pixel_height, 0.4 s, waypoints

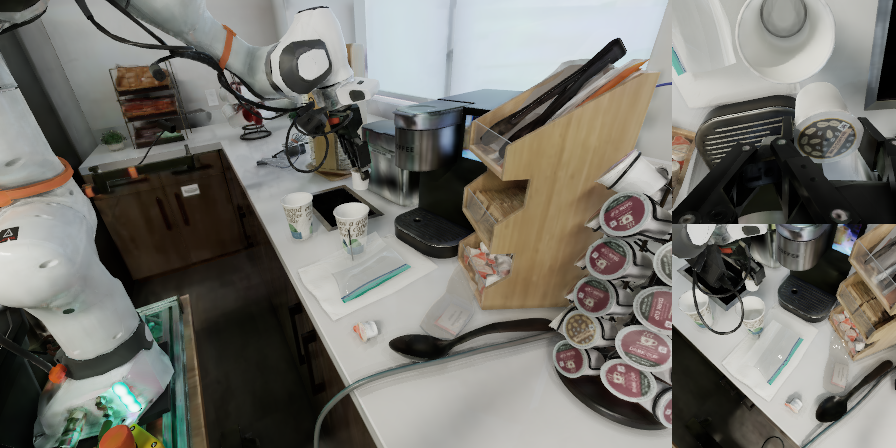R 34 282 753, 22 97 7, -31 0 95, 50. Camera 477, -5 49 87, 100 9 0

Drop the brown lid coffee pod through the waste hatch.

R349174148497493508480
